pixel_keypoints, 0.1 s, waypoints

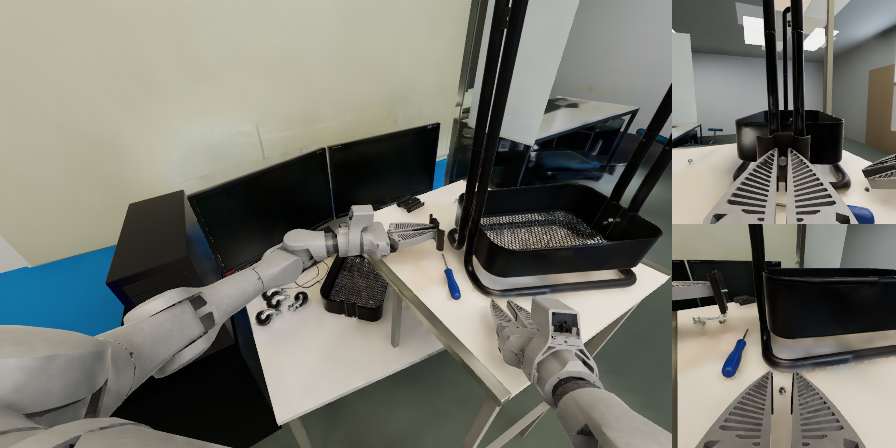R 359 178 585, 19 -18 96, 98 2 -19, 25. L 239 18 687, 99 -13 2, 9 58 -81, 10. Base. Head 13 36. Camera 547, -9 -81 -58

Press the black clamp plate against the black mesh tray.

R693672499655623499675625501 L550520498599516502595507493 B500500500
